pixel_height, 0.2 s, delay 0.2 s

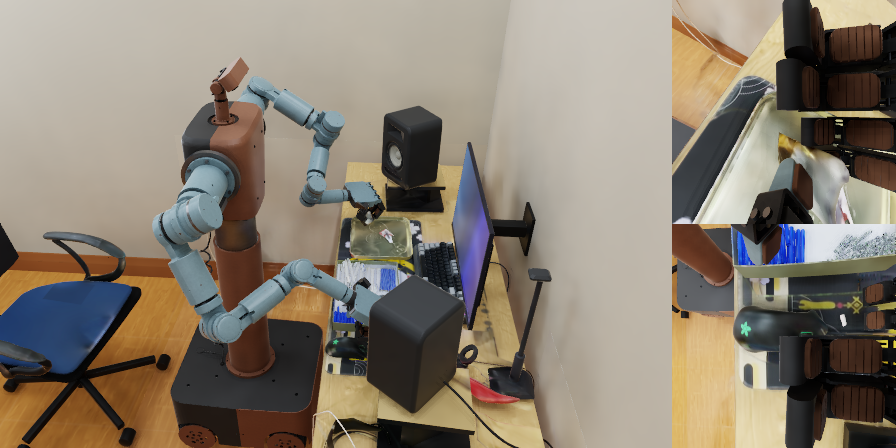R 79 1201 1241, -46 87 18, -73 -49 47, 101, tips -76 -57 119, -104 -170 115, -81 -184 110, -14 -82 62, 5 -92 53. L 120 1226 1825, -18 98 8, 68 6 73, 5, tips -66 85 95, -68 104 102, -41 101 92, -12 82 60, 8 92 54. Camera 1272, 0 56 83, 100 0 0

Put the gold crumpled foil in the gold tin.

R364325069500500500501t500500500i500500500m500500500r500500500l500500500 L367224029501501500526t494495508i495513507m491526516l500500499
